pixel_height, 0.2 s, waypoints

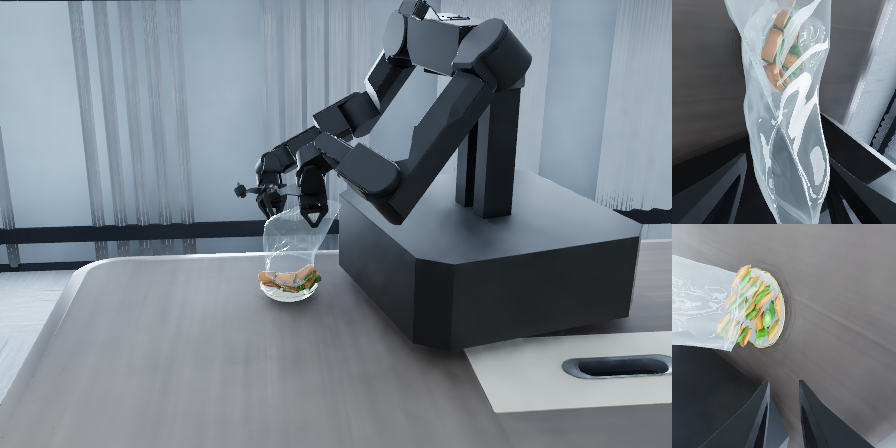R -171 757 2108, 15 75 -64, -37 64 67, 22. L -57 655 1856, 2 91 41, -14 -40 90, 58. Camera 906, 0 34 94, 100 0 0

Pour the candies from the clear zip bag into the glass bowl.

R275220149499500500501 L317212256499501500459
